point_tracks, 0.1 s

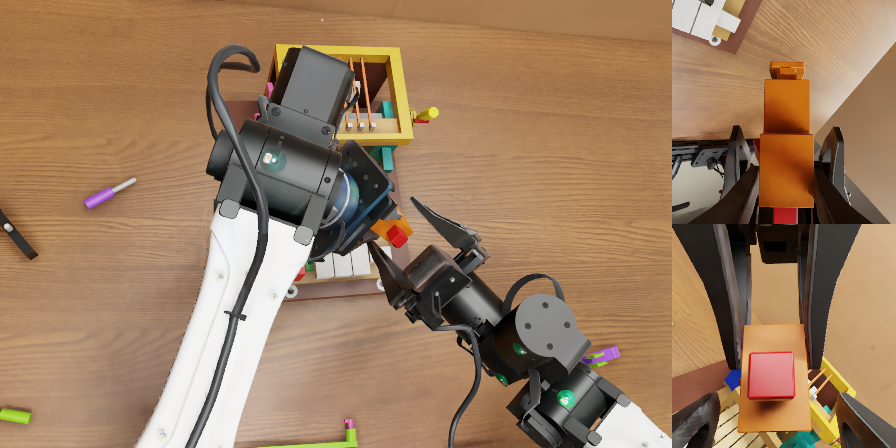R 67 5 650, -65 -72 25, 68 -70 -24, 65. L 45 -5 615, 52 19 83, 67 -69 -26, 27. Camera 860, 23 -28 -93
0: (474.9, 311.6, 0.619)
1: (370.2, 255.3, 0.660)
2: (425.1, 201.1, 0.640)
10: (315.4, 191.7, 0.515)
11: (394.9, 203.2, 0.608)
12: (363.6, 234.7, 0.621)

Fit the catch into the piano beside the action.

0: (475.9, 310.9, 0.619)
1: (383.8, 242.0, 0.654)
2: (411.6, 214.3, 0.644)
10: (315.5, 191.7, 0.515)
11: (385.9, 212.4, 0.612)
12: (372.5, 225.8, 0.617)
